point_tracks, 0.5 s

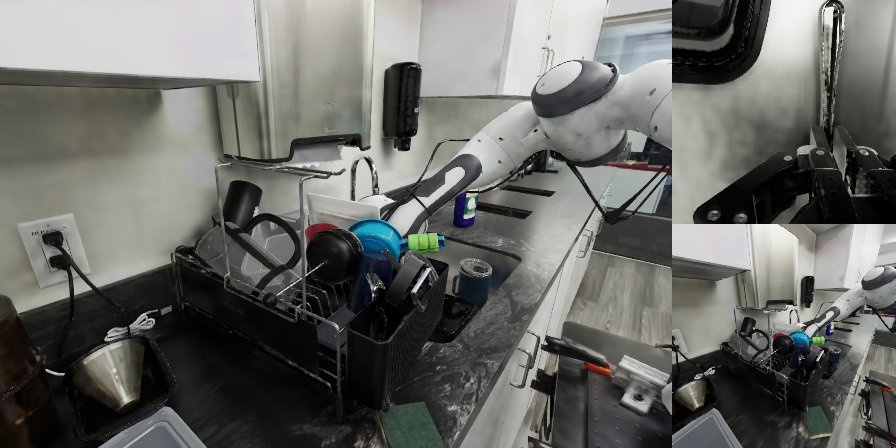R 107 276 829, 5 100 -1, -57 2 -82, 12. Camera 570, -1 -94 -34
0: (375.1, 284.9, 0.830)
1: (380.4, 329.9, 0.842)
2: (374.7, 333.6, 0.816)

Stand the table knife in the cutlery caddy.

0: (385.2, 263.1, 0.804)
1: (389.8, 310.3, 0.812)
2: (386.3, 312.3, 0.795)
